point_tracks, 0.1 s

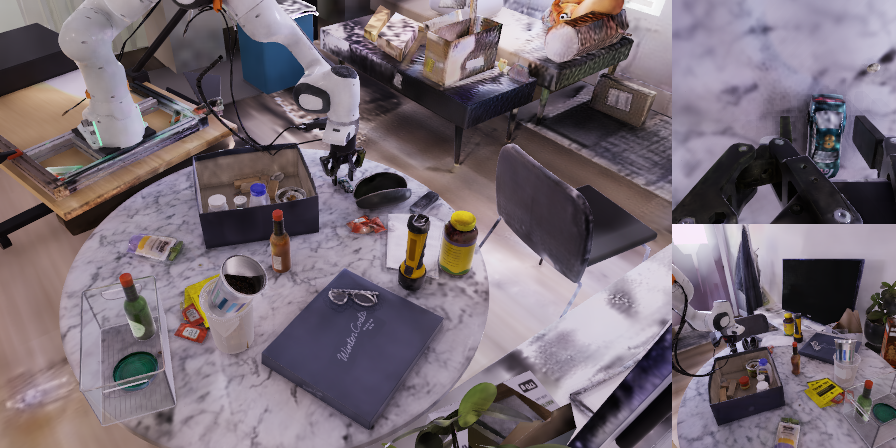R 19 -134 1619, -1 76 65, 91 -27 33, 50. Camera 972, 0 -76 -65
0: (343.1, 145.3, 1.541)
1: (331.8, 182.3, 1.607)
2: (352.9, 176.7, 1.630)

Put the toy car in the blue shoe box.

0: (344.0, 146.4, 1.542)
1: (338.9, 181.7, 1.615)
2: (347.8, 179.2, 1.625)
